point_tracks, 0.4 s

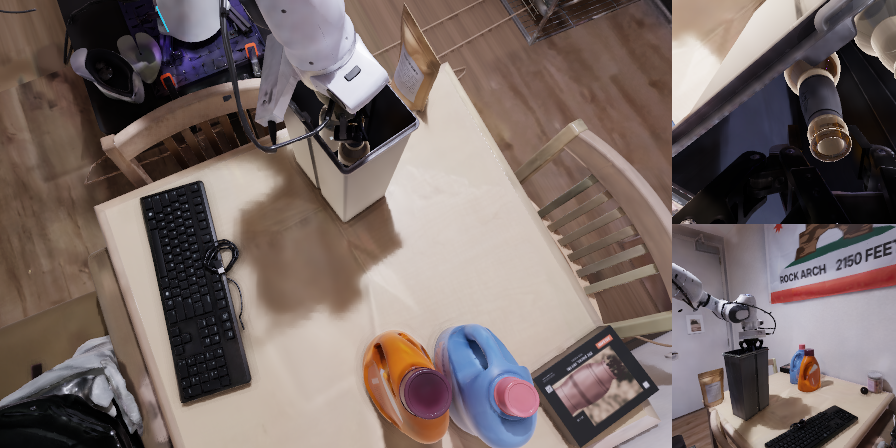R 40 -160 778, 27 29 92, 10 -96 27, 37. Camera 1023, -1 -27 -96
0: (341.3, 83.8, 0.668)
1: (359.0, 141.1, 0.771)
2: (362.1, 109.1, 0.786)

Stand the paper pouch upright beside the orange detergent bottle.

0: (338.2, 51.4, 0.610)
1: (357.2, 117.8, 0.713)
2: (361.0, 83.6, 0.729)
